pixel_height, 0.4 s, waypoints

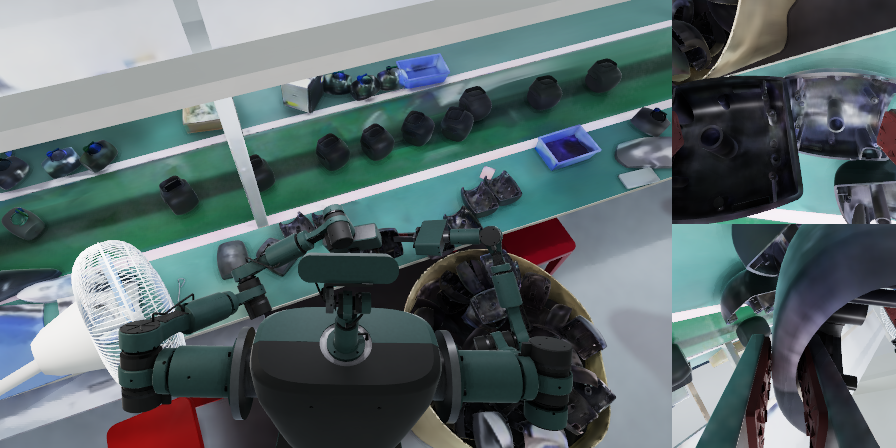R 202 1154 554, -90 39 17, -36 -49 -79, 11. L 82 1124 487, 31 95 3, -95 31 -3, 86. Camera 1305, 0 89 46, 100 0 0

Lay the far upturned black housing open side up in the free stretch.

R399237151500500500489 L362252171497498497460
